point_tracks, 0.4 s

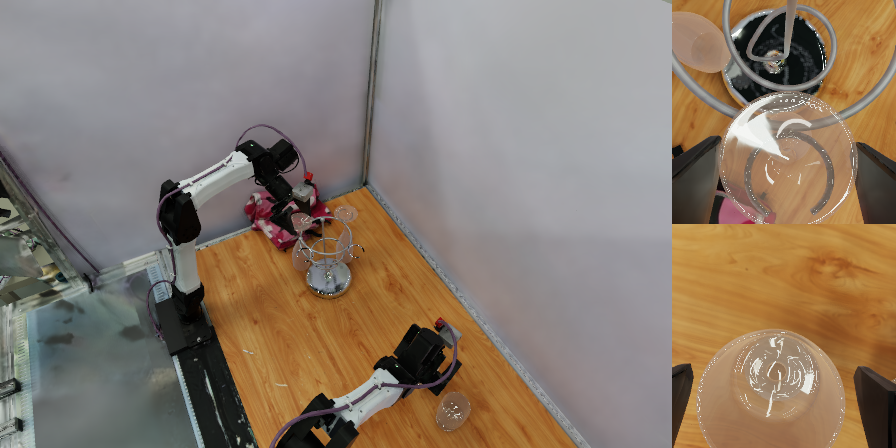R 237 361 1106, 54 4 84, 69 55 -47, 92. L -102 -4 1226, 64 73 23, -52 64 -57, 70. Camera 1174, 0 -65 -76
0: (408.9, 375.5, 1.005)
1: (410.7, 348.5, 1.132)
2: (444.9, 379.0, 1.080)
10: (272.1, 191.2, 1.198)
11: (291.4, 232.7, 1.200)
12: (309.2, 212.8, 1.251)

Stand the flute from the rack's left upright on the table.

0: (407.9, 372.5, 0.972)
1: (409.7, 345.0, 1.099)
2: (445.1, 376.6, 1.046)
10: (269.8, 189.6, 1.193)
11: (293.6, 226.5, 1.206)
12: (303.4, 215.4, 1.234)
